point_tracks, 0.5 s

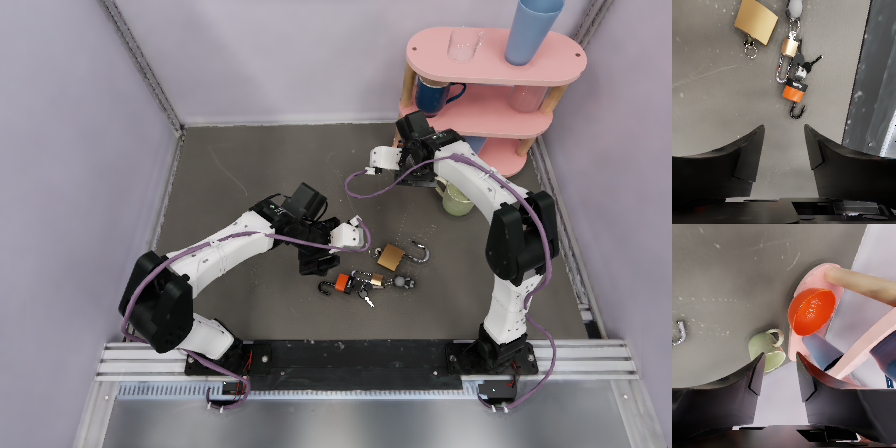R 228 -135 985, 3 3 100, 8 -100 3, 49. L -26 86 915, 58 41 71, 0 86 -50, 62. Camera 949, -4 -49 -87
0: (435.6, 162.7, 0.865)
1: (423.6, 185.0, 0.984)
2: (425.7, 158.4, 0.986)
10: (292.1, 241.1, 0.830)
11: (324.9, 275.9, 0.895)
12: (325.2, 244.7, 0.936)

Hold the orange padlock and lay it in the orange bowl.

0: (435.2, 159.1, 0.859)
1: (425.8, 180.5, 0.979)
2: (426.2, 154.1, 0.979)
10: (312.7, 243.6, 0.833)
11: (330.8, 282.9, 0.905)
12: (339.2, 254.0, 0.941)
